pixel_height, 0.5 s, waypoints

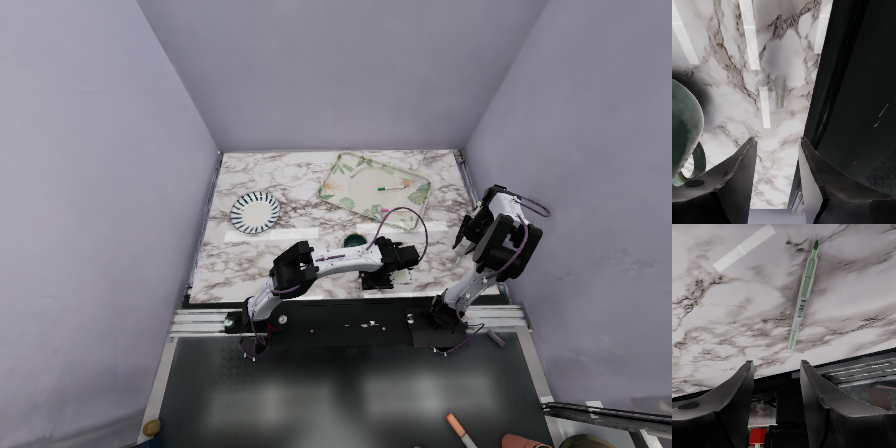R 459 887 403, -7 100 -7, 86 3 -50, 38. L 98 889 274, 0 100 1, 6 1 -100, 37. Camera 959, 0 87 49, 100 0 0

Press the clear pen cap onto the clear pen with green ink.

R467247074507510492499 L364282070500501501501
